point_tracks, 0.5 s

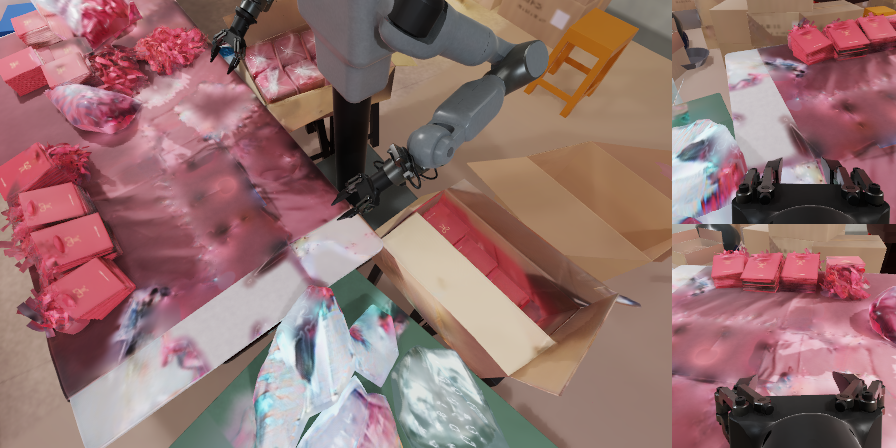R -393 -532 1148, -54 80 25, -74 -60 31, 89. L 4 -35 893, -75 49 45, -32 -85 41, 47. Camera 1284, -2 -44 -90
0: (236.5, 33.4, 1.118)
1: (230.3, 74.3, 1.132)
2: (209.7, 59.5, 1.165)
10: (373.9, 185.8, 0.839)
11: (333.7, 200.0, 0.907)
12: (341.8, 221.4, 0.879)

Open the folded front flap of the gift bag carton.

10: (401.9, 183.1, 0.814)
11: (365.1, 207.8, 0.882)
12: (368.1, 214.2, 0.873)
